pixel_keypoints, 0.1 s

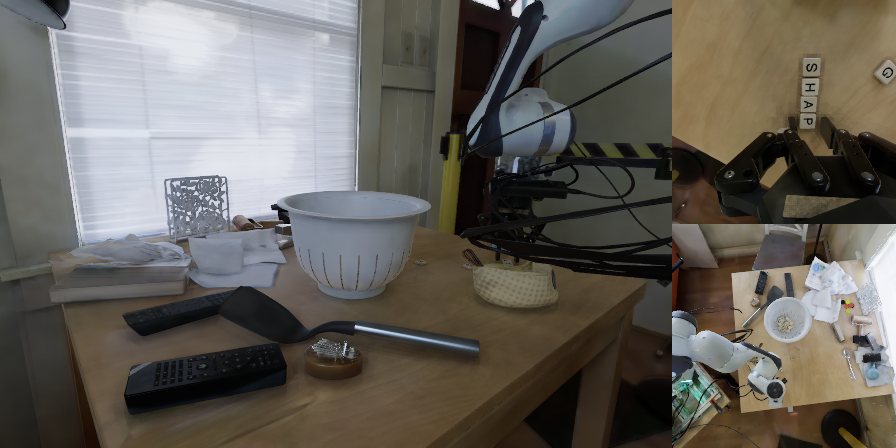R 378 70 868, -1 97 23, -97 -6 25, 35. Camera 275, 1 -97 -23

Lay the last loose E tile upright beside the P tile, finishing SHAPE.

R677455494686538493656535495
